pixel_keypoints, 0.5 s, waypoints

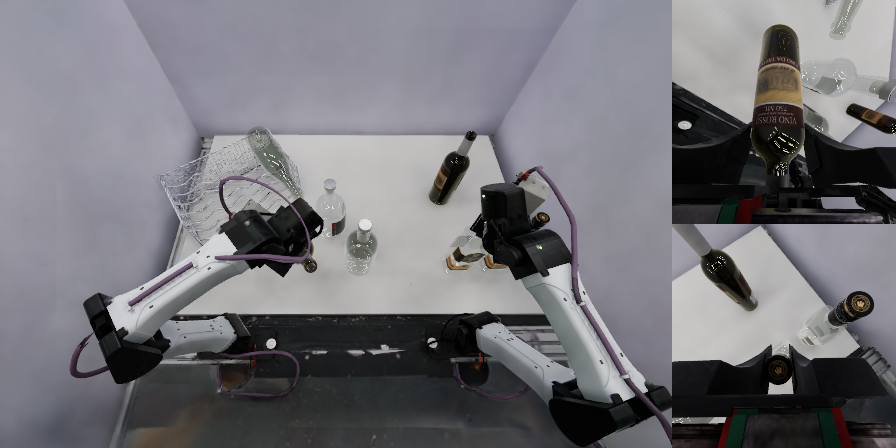R 372 -2 712, 45 -34 83, 83 49 -25, 27. L -95 58 720, -6 -3 100, 60 -80 1, 75. Camera 853, 0 -50 -87

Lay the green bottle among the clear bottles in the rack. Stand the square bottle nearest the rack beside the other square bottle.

R652531478637490490670516474 L457545500468522500455548500
